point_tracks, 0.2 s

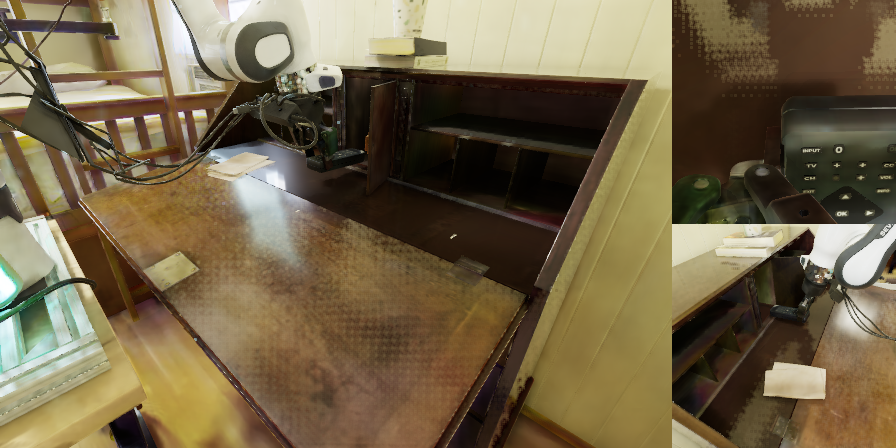R -38 -147 780, 20 75 63, -69 -35 63, 56. Camera 286, 0 -88 -48
0: (307.1, 113.6, 0.704)
1: (330.7, 166.0, 0.756)
2: (309.5, 158.7, 0.804)

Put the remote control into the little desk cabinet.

0: (321.1, 116.2, 0.729)
1: (338.4, 164.3, 0.794)
2: (328.6, 161.0, 0.817)
